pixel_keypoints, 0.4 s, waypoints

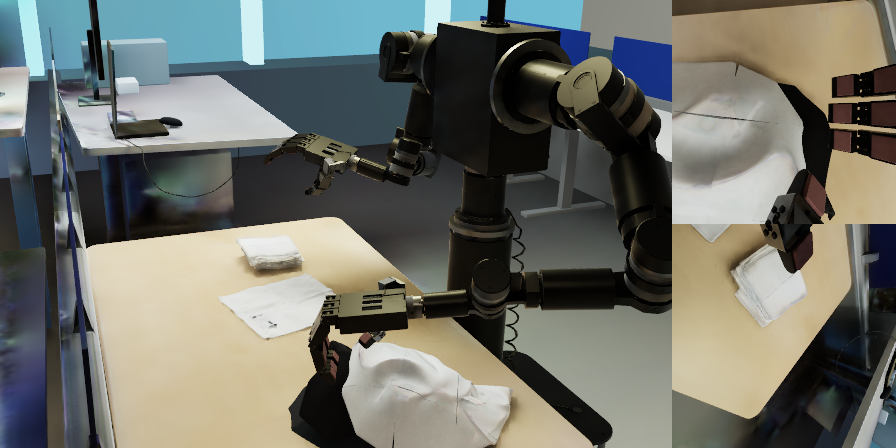R -98 -122 2352, -87 46 -19, -36 -31 88, 117, tips -37 84 167, 68 210 227, 65 238 202, 65 257 170. L 35 264 1562, -40 13 90, 71 -57 40, 59, tips -23 -98 157, -23 -157 170, -28 -180 147, -27 -199 118. Camera 948, 0 -94 -34

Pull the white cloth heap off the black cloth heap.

Ri500500500m500500500r500500500 L543698503529680502504713504t501500499i500500500m500499500r500500500
